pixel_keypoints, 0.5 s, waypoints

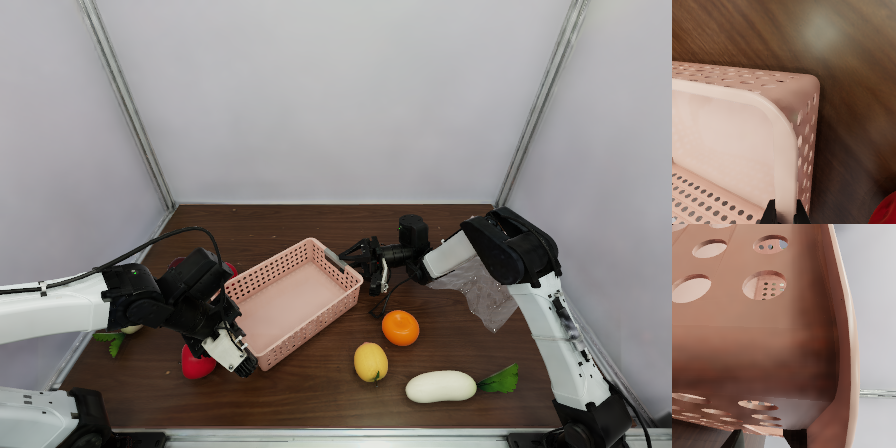R 21 99 797, -99 14 -7, -6 -78 -62, 44. L -193 218 630, 34 51 79, -67 72 -17, 10. Camera 651, 0 -78 -63

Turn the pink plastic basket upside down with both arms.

R554545491508568487507544491 L362640500399672501407658499
